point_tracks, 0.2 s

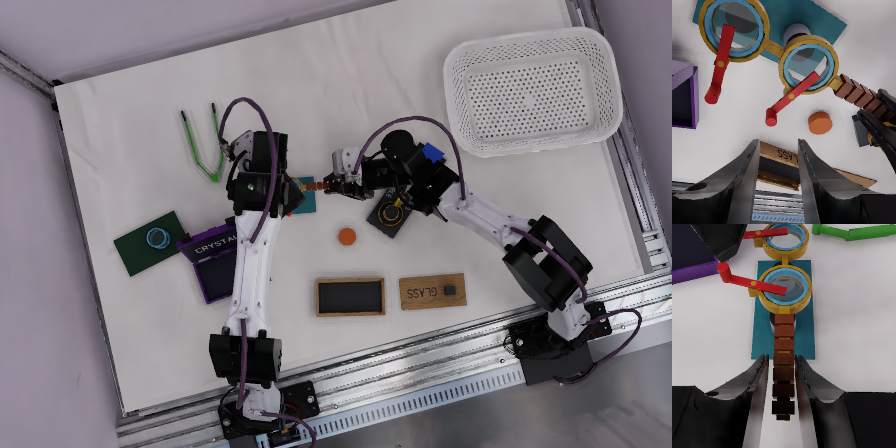R -15 -77 1234, -95 11 30, -8 -99 11, 15. L -96 -36 1188, -3 -7 100, 82 -58 -1, 27. Camera 1322, 0 -9 -100
0: (388.2, 175.9, 1.198)
1: (328.9, 193.1, 1.232)
2: (327.4, 175.4, 1.236)
10: (281.6, 207.5, 1.069)
11: (295.2, 197.6, 1.188)
12: (274.6, 212.2, 1.189)

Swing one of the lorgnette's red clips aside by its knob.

0: (388.2, 175.9, 1.198)
1: (328.6, 189.3, 1.233)
2: (327.7, 179.2, 1.235)
10: (282.7, 208.2, 1.076)
11: (294.8, 200.0, 1.196)
12: (274.7, 214.1, 1.195)
